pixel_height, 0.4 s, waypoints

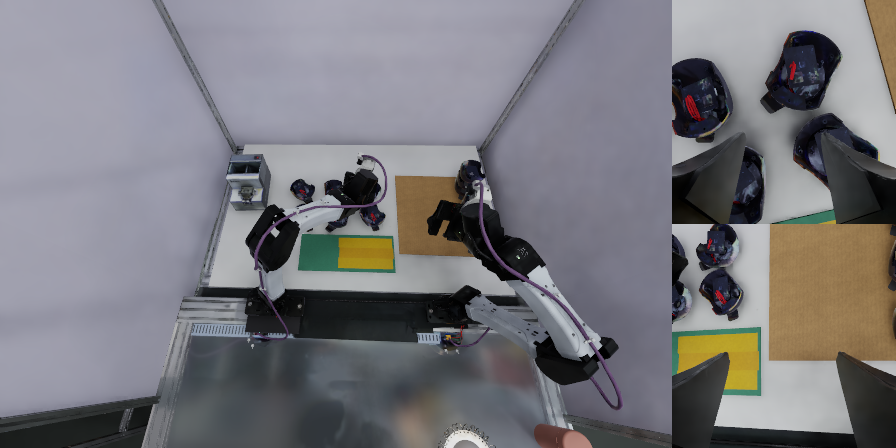R 293 704 379, -7 54 84, 98 21 -6, 88. L 61 832 577, 21 56 80, 96 3 -27, 62. Camera 966, -3 88 47, 100 3 0

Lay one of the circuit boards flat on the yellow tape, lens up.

L371183088500480514493
